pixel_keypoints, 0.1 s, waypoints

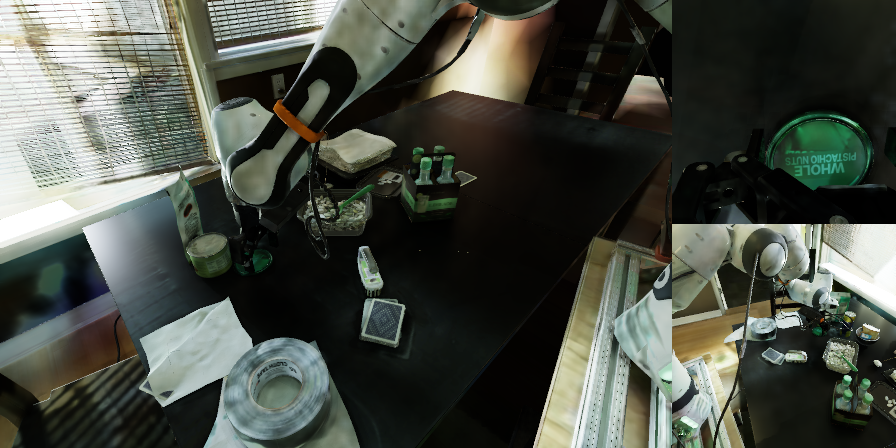R -164 78 763, 2 80 59, -43 54 -72, 88. Camera 531, -4 -81 -59

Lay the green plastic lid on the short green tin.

R417493513440535514411582509
